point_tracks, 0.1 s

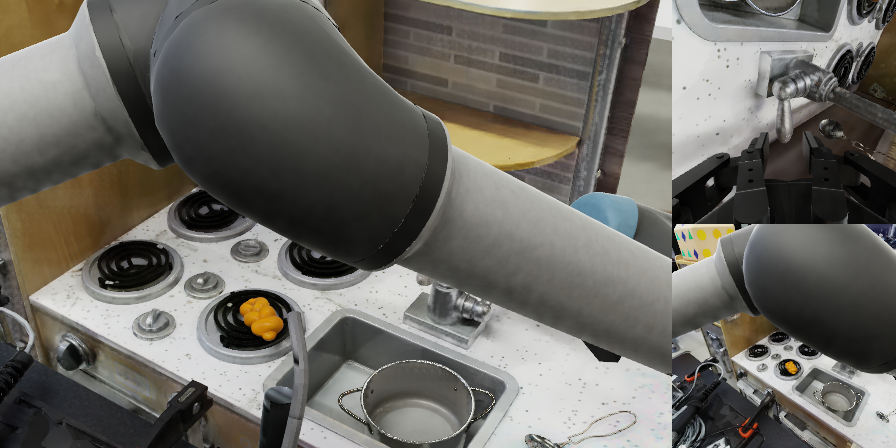R 225 68 983, -47 11 88, -64 -72 -25, 31. Camera 693, 0 -83 -56
0: (603.3, 276.8, 0.877)
1: (539.7, 297.4, 0.989)
2: (514.2, 266.4, 0.976)

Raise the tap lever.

0: (601.9, 278.0, 0.879)
1: (538.5, 298.4, 0.991)
2: (513.0, 267.4, 0.978)
